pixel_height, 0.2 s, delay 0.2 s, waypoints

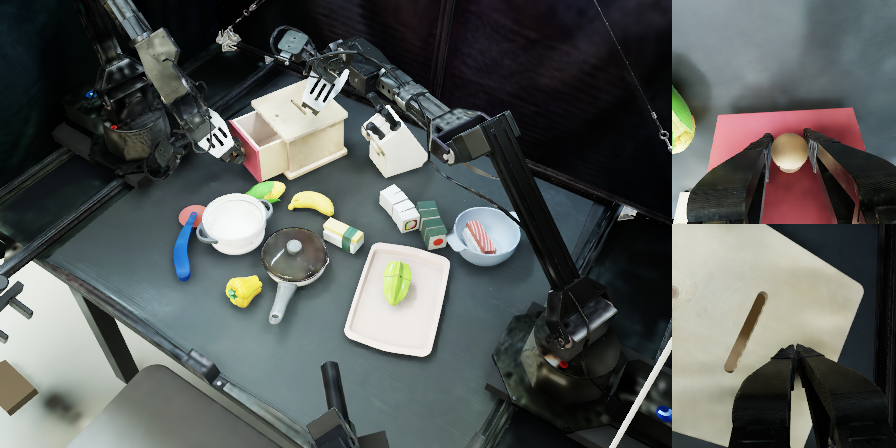R -40 791 1057, -34 80 49, 46 -31 83, 0. L -197 863 954, 34 91 23, -56 0 83, 20. Camera 915, 0 75 67, 100 -1 0

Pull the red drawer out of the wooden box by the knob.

R314103113497499498500 L216164053499499501480
